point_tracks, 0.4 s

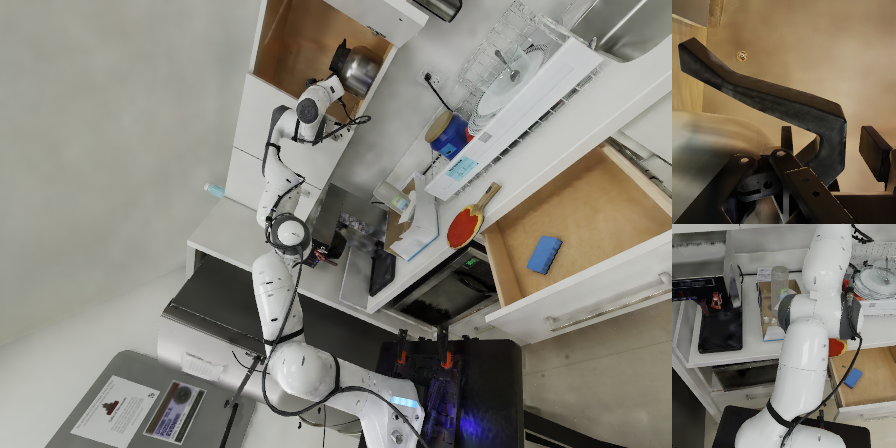R -28 -550 1061, 17 -63 76, -95 -31 -5, 52. Camera 544, -89 -43 -15
0: (322.5, 92.1, 0.970)
1: (337.6, 87.5, 1.063)
2: (320.1, 81.3, 1.060)

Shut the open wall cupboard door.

0: (319.3, 96.6, 0.925)
1: (335.3, 91.5, 1.019)
2: (316.9, 84.9, 1.015)
